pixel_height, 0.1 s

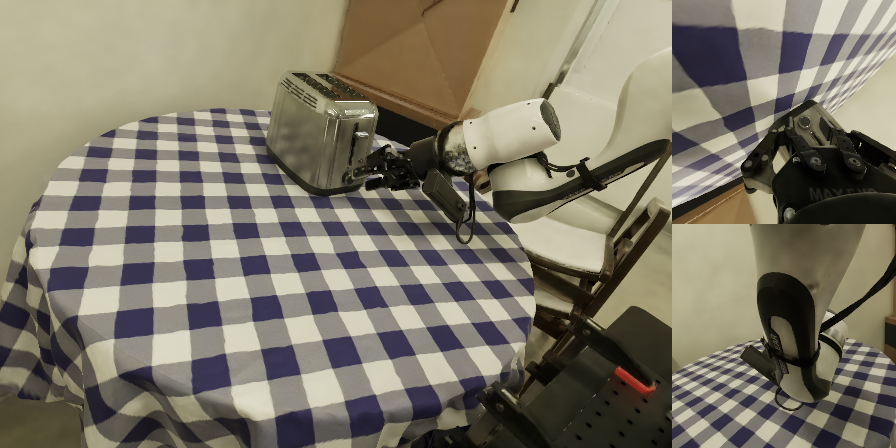R 136 364 708, -71 64 30, -70 -58 -42, 48. Camera 426, 12 56 82, 98 -22 0

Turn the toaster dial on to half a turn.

R364180062500499499499
